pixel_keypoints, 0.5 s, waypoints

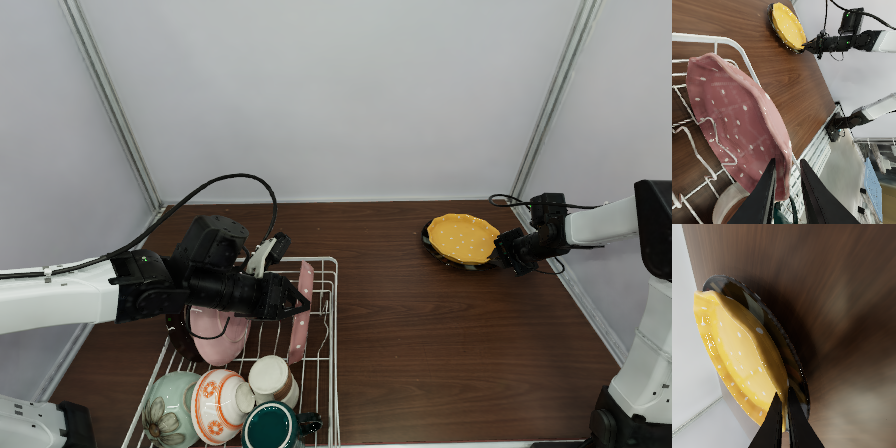R 394 86 867, -29 28 92, 35 92 -17, 5. L -63 136 582, 76 30 58, 65 -20 -74, 23. Camera 657, -1 -77 -63

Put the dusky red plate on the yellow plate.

R694536500653540501660562498 L397601500466620515459621486
